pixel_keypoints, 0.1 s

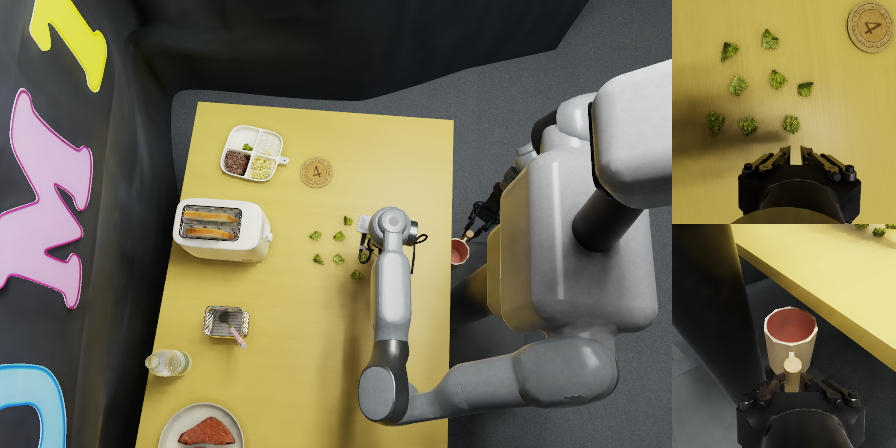R 401 40 1524, -45 72 53, -77 -61 19, 22. L 119 25 1384, -4 6 100, 20 -98 7, 16. Camera 1391, 0 -28 -96

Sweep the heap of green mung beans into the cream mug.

R652479499631525500625518497 L548509503544505502541520503
